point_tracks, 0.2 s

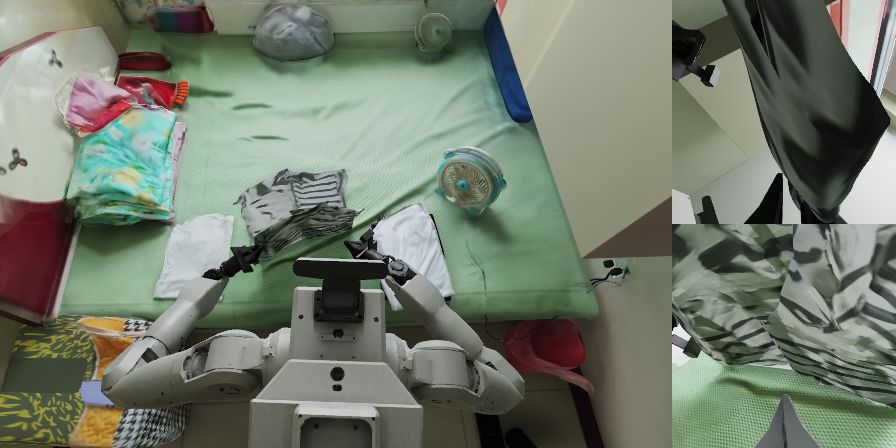R 38 67 1368, -74 -42 52, 67 -52 53, 0. L -256 76 1379, 81 -55 -20, -52 -83 20, 10. Camera 1468, 1 -46 -89
0: (375.0, 260.3, 1.305)
1: (345.1, 245.3, 1.363)
2: (349.0, 242.1, 1.373)
10: (234.9, 264.8, 1.403)
11: (259.4, 242.4, 1.382)
12: (263.6, 249.8, 1.376)

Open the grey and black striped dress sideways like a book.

0: (374.9, 260.3, 1.306)
1: (345.0, 245.4, 1.363)
2: (348.9, 242.1, 1.373)
10: (232.7, 274.3, 1.400)
11: (258.4, 253.6, 1.380)
12: (261.4, 258.6, 1.378)
